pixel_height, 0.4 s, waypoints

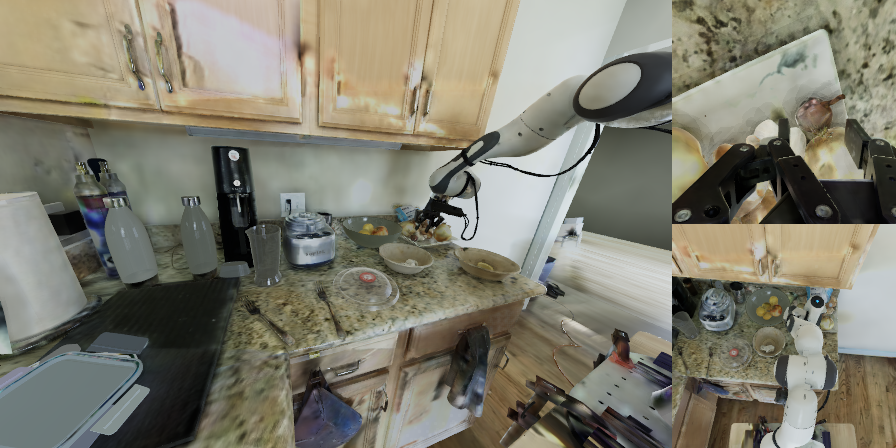R 443 302 888, -19 95 23, -98 -20 4, 47. Camera 392, 1 31 95, 100 -4 0

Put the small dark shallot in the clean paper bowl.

R417235050501500500501
